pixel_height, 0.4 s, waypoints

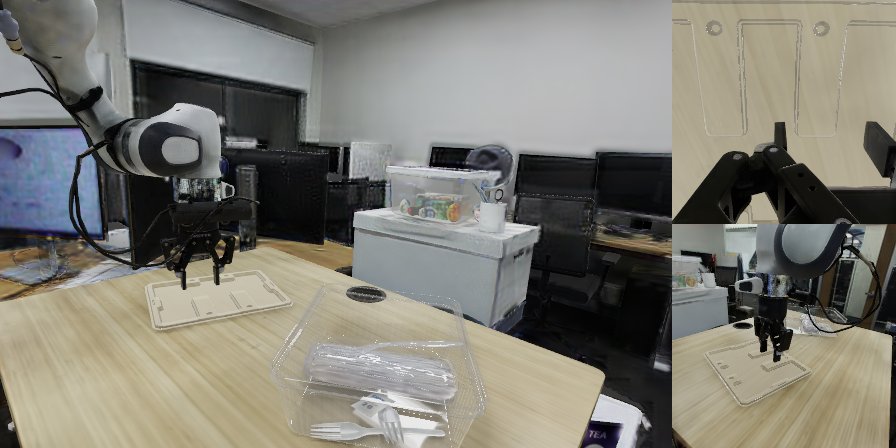R -264 295 719, 0 100 0, -86 0 -51, 60. Camera 341, 1 21 98, 100 -5 0

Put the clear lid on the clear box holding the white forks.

R201297014500500500501
